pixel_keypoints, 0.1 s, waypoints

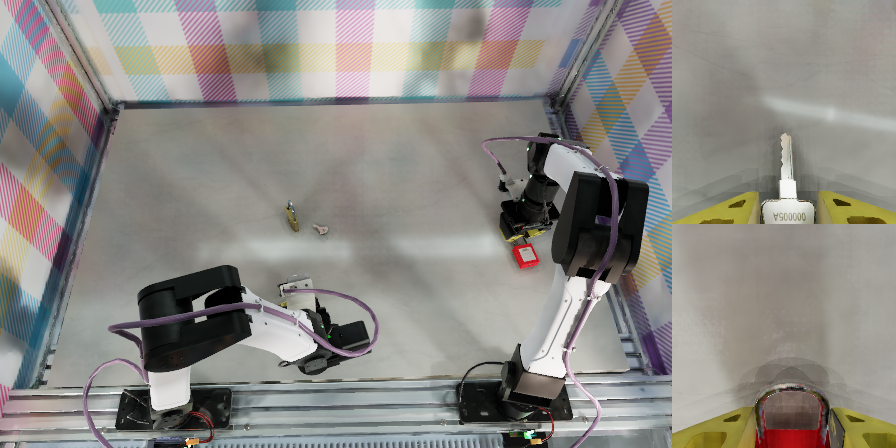R 393 23 1059, 1 60 80, 98 -17 11, 29. L -79 161 992, -22 -36 91, 97 -21 16, 22. Camera 948, 0 -51 -86

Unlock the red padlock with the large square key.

R684444476658498481667498478 L473643458472602468457606469
